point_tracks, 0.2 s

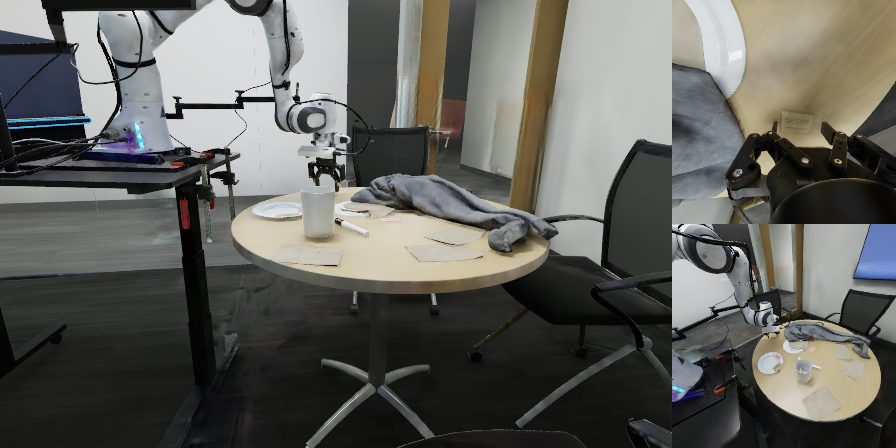R -32 -128 1458, 3 92 38, -89 -14 42, 79. Camera 332, 0 -96 -29
0: (326.0, 158.2, 1.412)
1: (339.2, 191.2, 1.437)
2: (315.9, 188.5, 1.479)

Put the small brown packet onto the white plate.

0: (327.6, 163.3, 1.423)
1: (341.5, 195.7, 1.448)
2: (318.3, 193.2, 1.492)
